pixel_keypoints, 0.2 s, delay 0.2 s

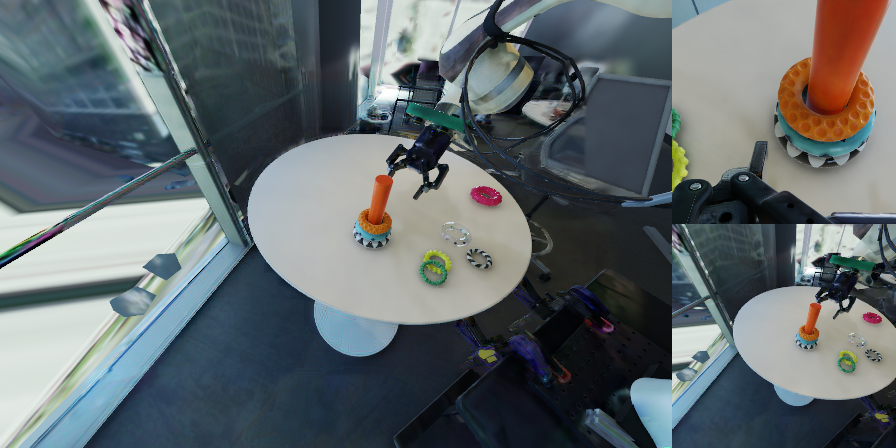R 165 -86 564, -53 83 18, -67 -54 50, 88. Camera 469, 2 -69 -72

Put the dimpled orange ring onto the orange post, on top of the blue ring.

R589390510580467505544436511
